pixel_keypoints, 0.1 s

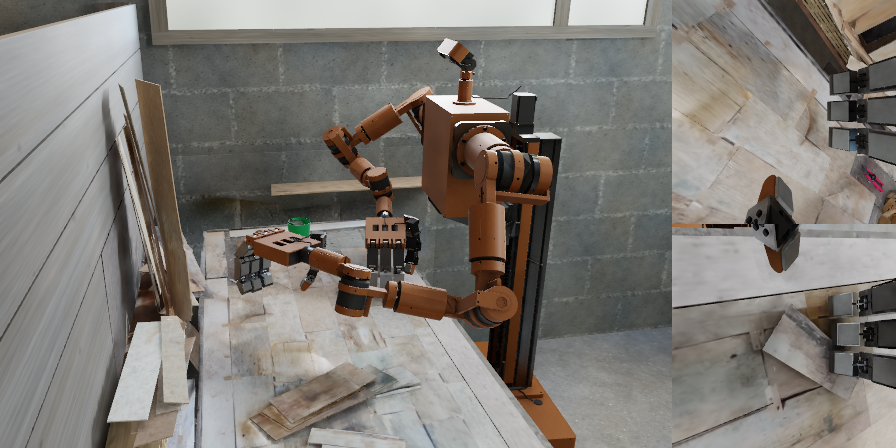R 197 156 1968, 20 80 56, 78 -48 40, 64, tips -132 -47 136, -166 -119 128, -145 -149 118, -119 -174 113. L -122 160 1700, 14 94 32, -99 16 -3, 78, tips -133 51 135, -170 140 127, -146 168 126, -118 191 115. Camera 851, 0 -94 -34

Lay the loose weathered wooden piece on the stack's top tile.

R557531502554586503572568501t500500500i500500500m500500500r500500500 L446528500436596500471587500t501500500i501499500m500500500r500500500
